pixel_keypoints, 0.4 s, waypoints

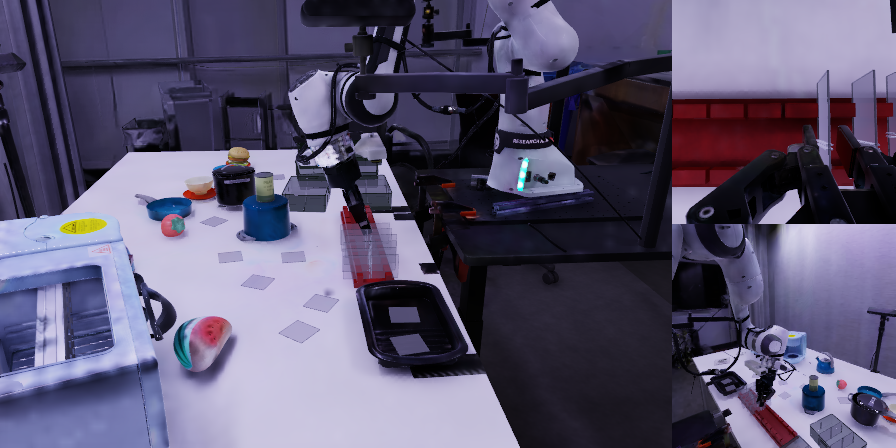R 65 6 1242, 38 85 37, 6 38 -92, 22. Camera 534, 0 -92 -38

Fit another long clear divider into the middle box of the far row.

R508432500527499498530508503
